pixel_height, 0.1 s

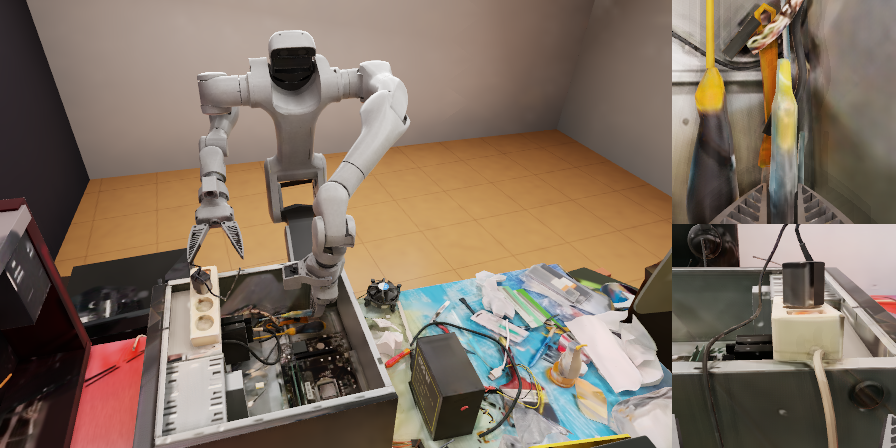R -306 712 888, 18 35 -92, -98 0 -20, 119. L -56 854 842, -14 95 27, -18 -29 94, 15. Base. Camera 896, 0 56 83, 100 0 0

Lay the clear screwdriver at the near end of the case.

R216258184 L315311035501499500485 B500500500
